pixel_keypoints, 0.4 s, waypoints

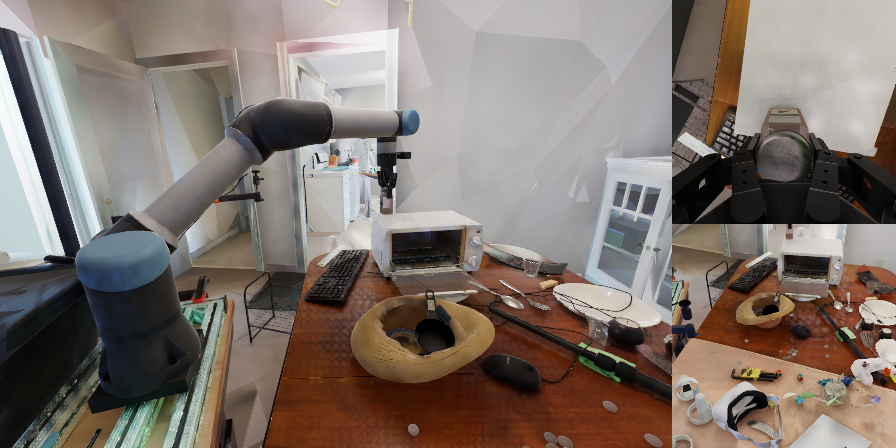R 199 -120 1068, 5 96 28, 25 26 -93, 40. Camera 492, -5 -96 -27

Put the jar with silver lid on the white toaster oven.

R550412505549457487550458521
